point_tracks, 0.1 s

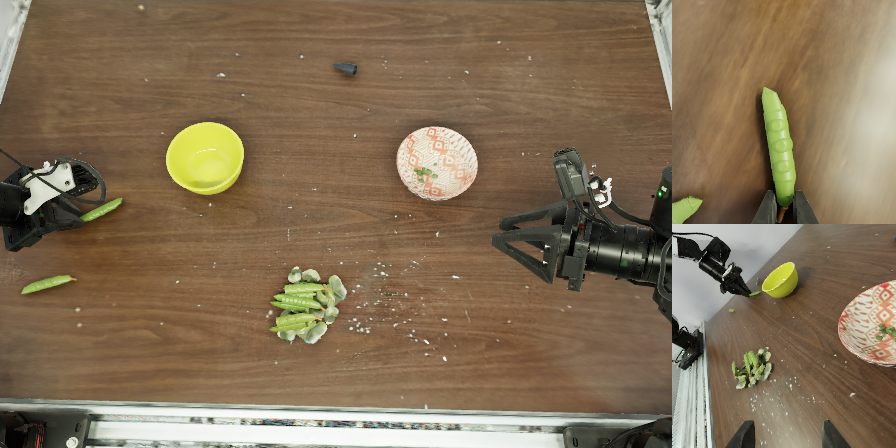R 205 11 623, -89 -16 43, 45 -46 77, 36. L -386 -8 767, 44 17 88, 36 87 -35, 9. Camera 726, -1 -36 -93
0: (619.9, 251.1, 0.572)
1: (502.7, 244.4, 0.602)
2: (511.8, 222.6, 0.645)
10: (-9.4, 202.2, 0.661)
11: (76.2, 227.3, 0.762)
12: (72.5, 210.4, 0.772)

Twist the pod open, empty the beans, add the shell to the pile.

0: (577.4, 208.6, 0.569)
1: (461.8, 216.4, 0.597)
2: (470.5, 195.1, 0.641)
10: (-28.4, 195.3, 0.614)
11: (67.4, 211.6, 0.718)
12: (62.9, 193.8, 0.724)
